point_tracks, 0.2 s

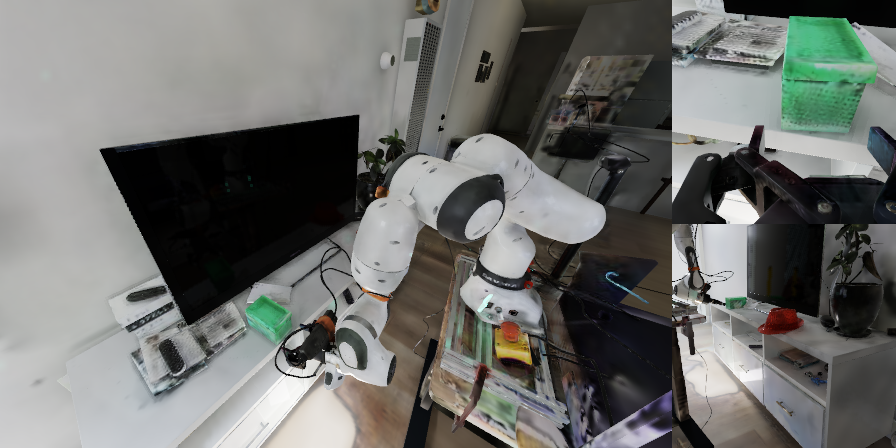R -144 371 759, -81 4 59, 50 -47 73, 87. Camera 958, 2 -85 -53
0: (320.2, 347.4, 0.689)
1: (280.9, 351.7, 0.720)
2: (301.8, 324.7, 0.798)

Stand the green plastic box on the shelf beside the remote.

0: (319.5, 346.8, 0.689)
1: (280.5, 350.6, 0.722)
2: (301.7, 323.9, 0.799)
